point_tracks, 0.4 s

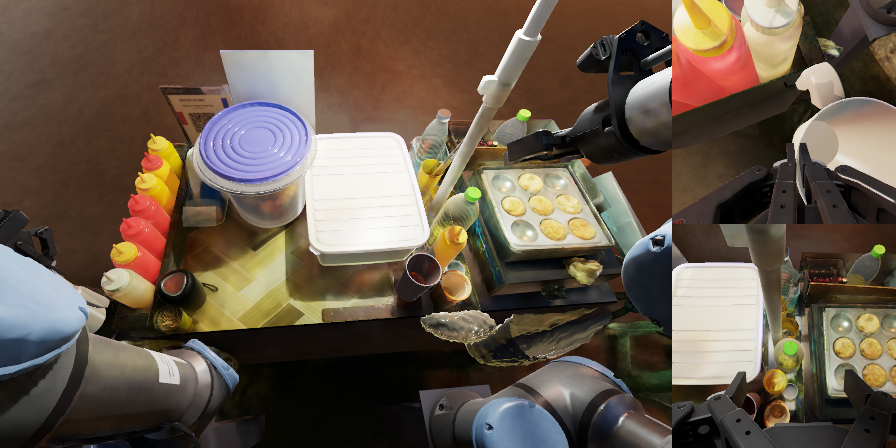R 310 -103 475, -7 4 100, 99 -7 7, 88. L -560 102 603, 24 62 74, -27 78 -56, 6. Camera 758, 4 -51 -86
0: (606.7, 133.3, 0.355)
1: (500.5, 160.7, 0.471)
2: (565.3, 156.9, 0.478)
10: (-9.7, 239.7, 0.514)
11: (50.7, 280.6, 0.596)
12: (61.1, 269.2, 0.610)

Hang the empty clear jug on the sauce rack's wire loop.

10: (6.6, 242.9, 0.528)
11: (64.0, 281.2, 0.612)
12: (71.7, 272.6, 0.623)
